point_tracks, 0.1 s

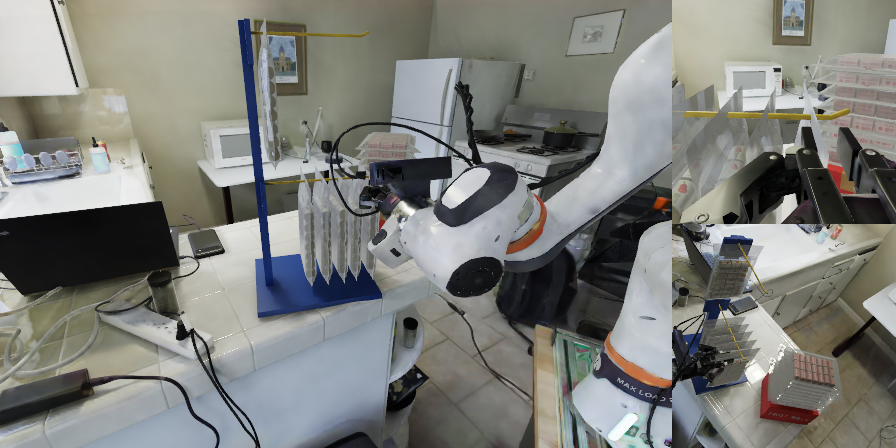R 89 -82 691, -24 -44 87, 97 -10 22, 22. Camera 466, 0 -91 -42
0: (400.9, 207.5, 0.586)
1: (368.3, 186.2, 0.686)
2: (387.0, 184.7, 0.695)

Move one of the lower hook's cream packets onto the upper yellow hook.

0: (396.8, 208.7, 0.590)
1: (364.8, 188.8, 0.691)
2: (382.6, 187.4, 0.700)
